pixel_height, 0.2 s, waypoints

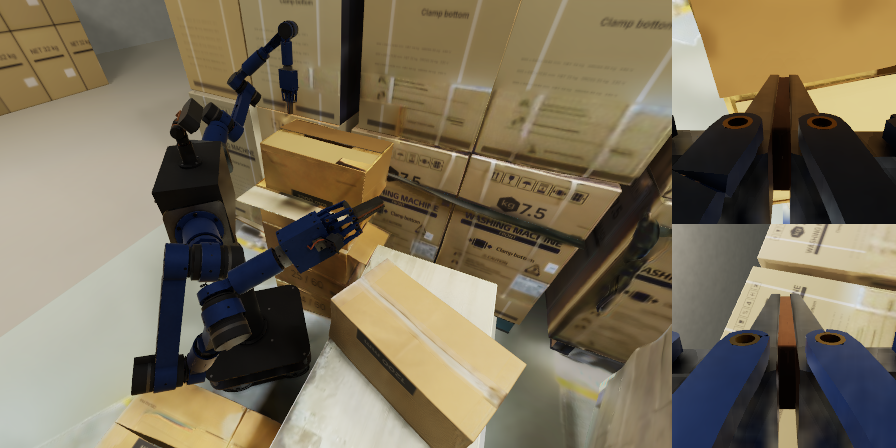R 71 343 444, 87 -35 35, 37 93 -1, 0. L -219 563 1465, -3 100 -8, 78 -2 -62, 0. Camera 1150, 0 66 75, 100 0 0

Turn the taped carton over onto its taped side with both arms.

R367208802510498499500
